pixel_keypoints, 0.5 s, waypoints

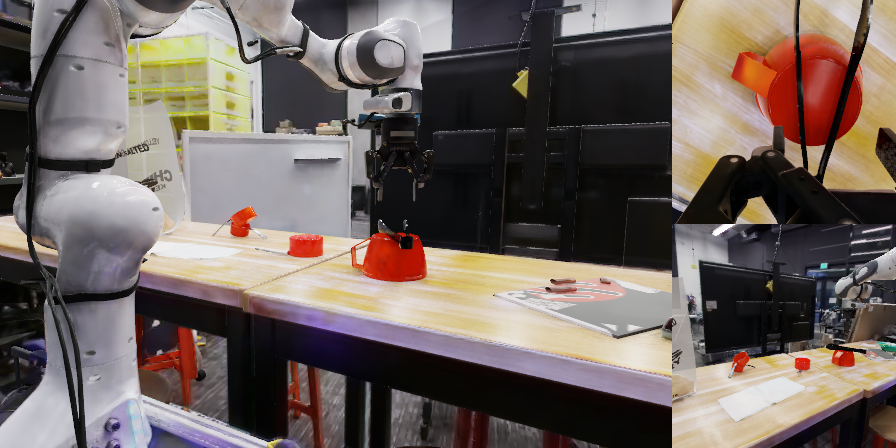R 129 -54 947, -1 99 16, 100 0 5, 69. Camera 243, 1 -99 -14

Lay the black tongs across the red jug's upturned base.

R565332493540420491585421491
